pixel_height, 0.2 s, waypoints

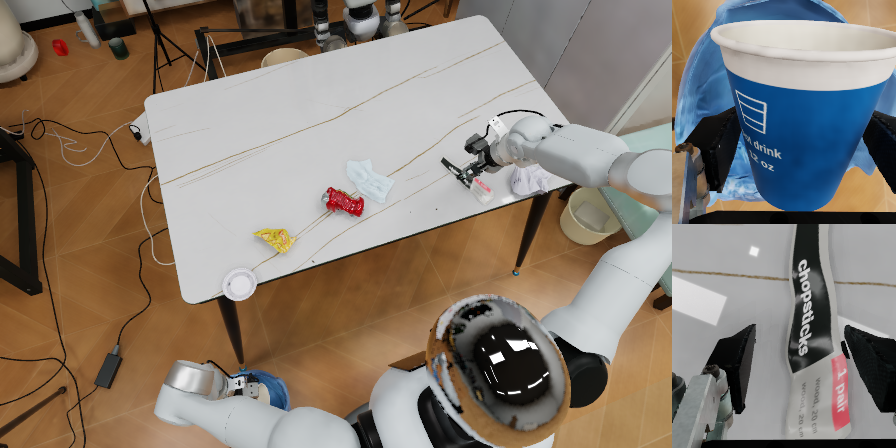R 378 1127 786, -23 92 31, 79 -2 62, 59. L -275 1614 228, 27 96 0, 16 -5 -99, 72. Camera 1936, 0 88 48, 100 0 0

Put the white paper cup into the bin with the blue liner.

R468171806497500498499 L252400313500501500497
